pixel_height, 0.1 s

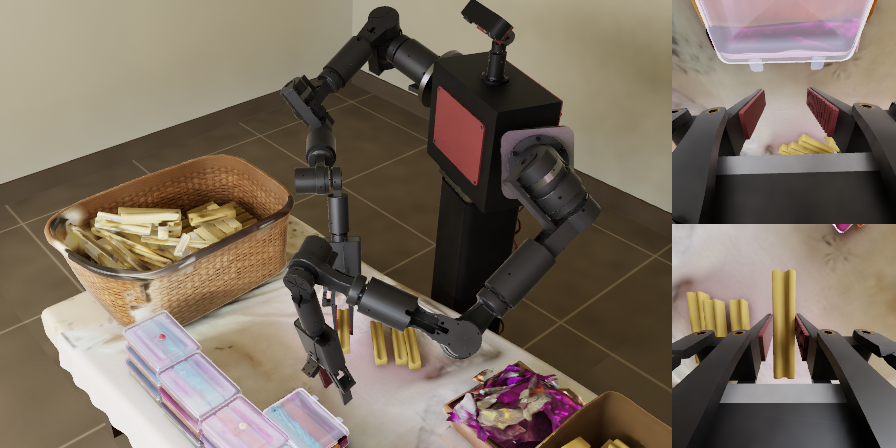R 18 1236 1374, 4 95 -32, -100 4 -1, 27. L 2 1240 1180, 20 97 17, -66 0 76, 55. Camera 1313, 0 56 83, 100 0 0

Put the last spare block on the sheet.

R359341047500493504490 L337390073500500500502
